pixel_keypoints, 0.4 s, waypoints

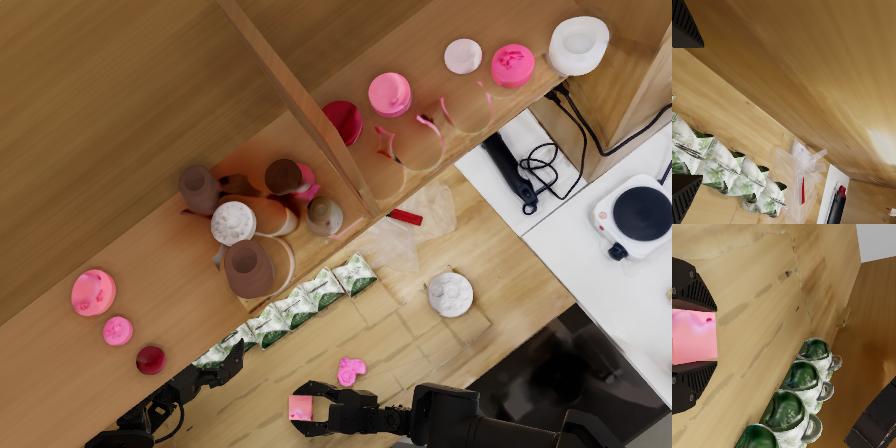R -73 371 1282, -77 13 62, 6 -96 27, 48. L -220 196 1248, 48 -58 66, 88 38 -30, 108. Camera 1309, -21 -25 -94

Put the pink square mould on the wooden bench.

R510779499462816496466734504
